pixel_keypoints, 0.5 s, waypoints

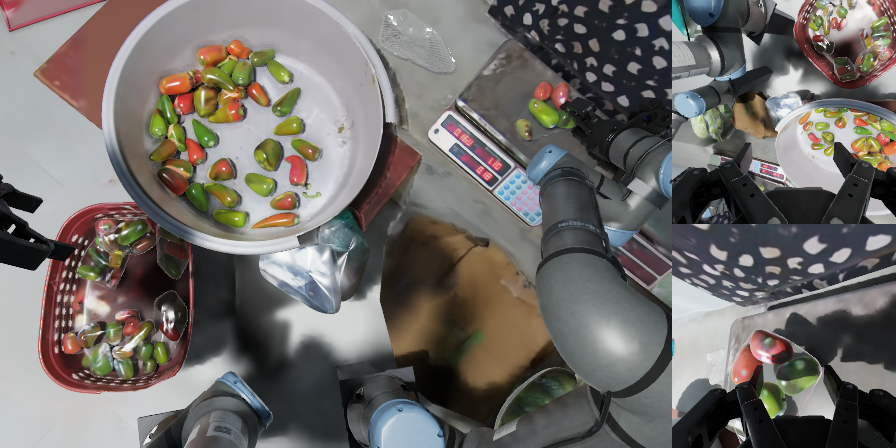R 513 -232 1032, -18 -51 84, 60 63 50, 68. L -343 7 575, 35 25 90, -67 -61 43, 88. Camera 1290, 9 -18 -98

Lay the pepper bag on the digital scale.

R779378474734326477747368475 L126464500
